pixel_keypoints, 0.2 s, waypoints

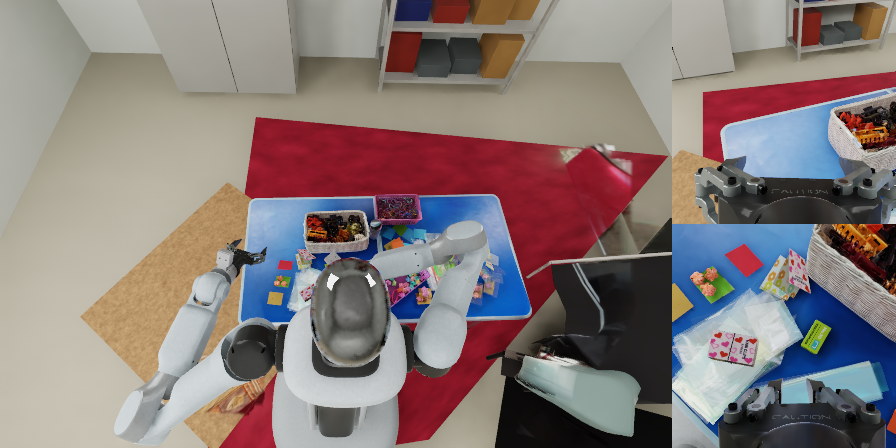R -7 221 1370, -19 23 95, 73 -61 30, 27. L -303 72 1297, 23 -41 88, 95 28 -12, 101. Camera 1432, 2 -46 -89

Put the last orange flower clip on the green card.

R513583499504591501511582498
